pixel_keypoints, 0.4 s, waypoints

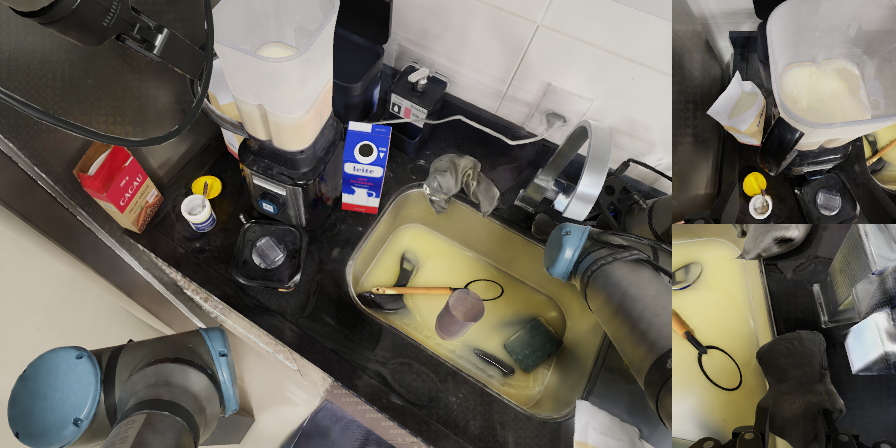R 431 33 818, -21 15 97, 71 -66 25, 35. L -183 -191 496, 27 3 96, 83 49 -25, 88. Camera 939, 0 -45 -89

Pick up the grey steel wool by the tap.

R829573327764590360770577349
